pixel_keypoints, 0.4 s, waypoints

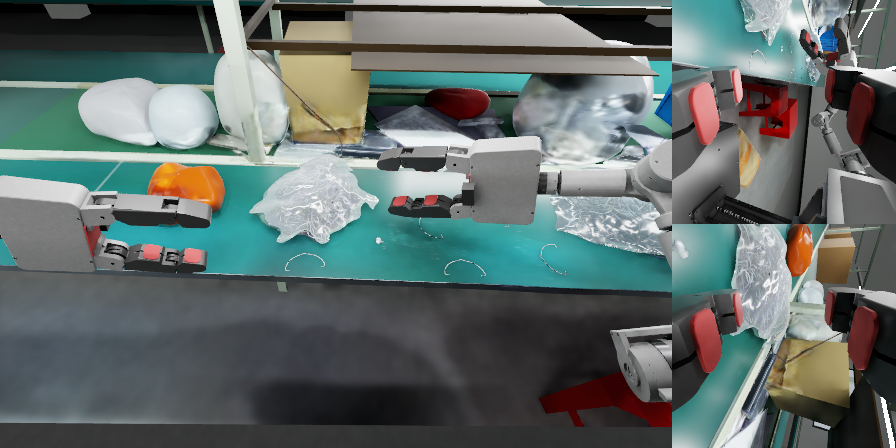R 127 -91 736, -88 -6 47, -28 -74 -61, 106. L -258 31 612, 93 9 35, 32 -65 -69, 106. Base. Head 0 46. Camera 601, 0 -69 -72

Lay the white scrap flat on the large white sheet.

R593462538543492514535439504 L294516500367491500365552500 B500500501
